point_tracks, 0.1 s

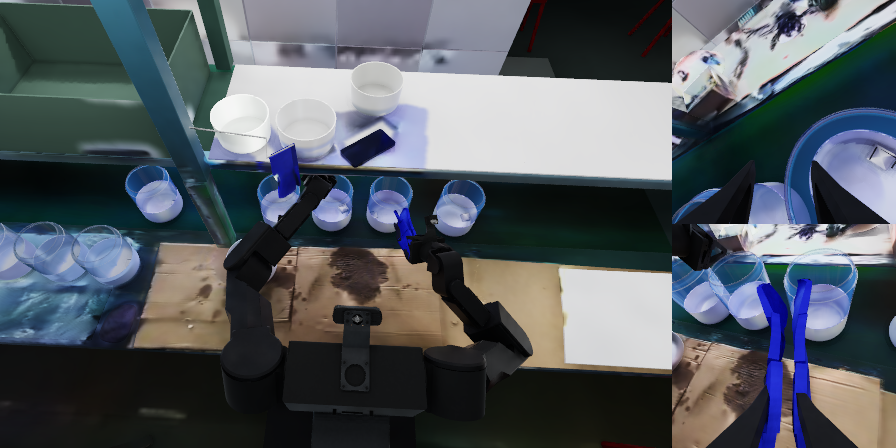R 219 44 1120, -36 -34 87, 93 -12 34, 15. L -54 -172 1315, 1 -36 93, 82 54 20, 41. Camera 1254, 2 -53 -85
0: (434.8, 255.8, 1.015)
1: (405.6, 239.8, 1.114)
2: (416.1, 238.2, 1.126)
10: (318.4, 182.9, 1.203)
11: (327.7, 179.0, 1.321)
12: (313.0, 168.8, 1.309)

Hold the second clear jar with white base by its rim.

0: (434.8, 255.8, 1.015)
1: (407.9, 239.4, 1.116)
2: (413.8, 238.5, 1.123)
10: (318.7, 182.0, 1.229)
11: (325.7, 181.9, 1.351)
12: (311.0, 171.8, 1.339)
